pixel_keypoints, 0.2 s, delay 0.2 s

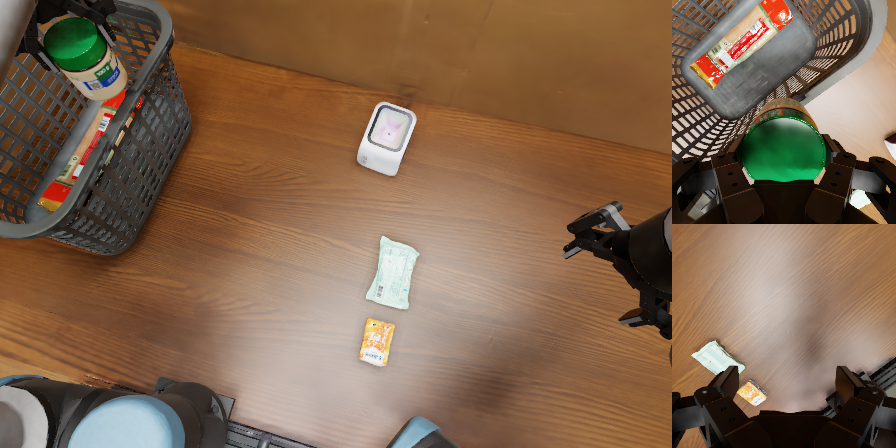R 309 70 502, -1 36 93, 54 79 -30, 85. L -321 -219 533, 0 35 94, 84 -51 20, 63. Camera 820, 0 -34 -94

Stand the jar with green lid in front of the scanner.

R838543500 L308183577361286552330300572
